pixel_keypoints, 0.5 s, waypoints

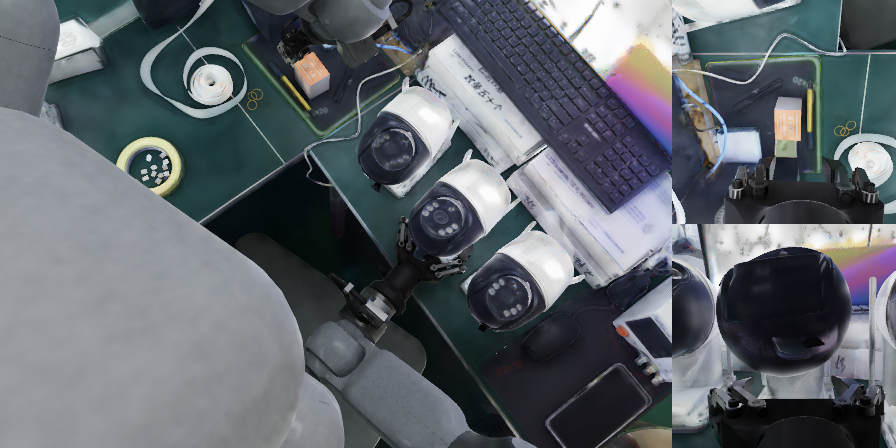R 201 -10 1061, 65 -71 28, 75 64 -15, 89. L -50 -281 1007, -20 -5 98, -82 56 -14, 54. Camera 1075, 0 -24 -97

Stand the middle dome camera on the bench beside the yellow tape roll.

R584550508603444506653508506 L482210500449257500489219500
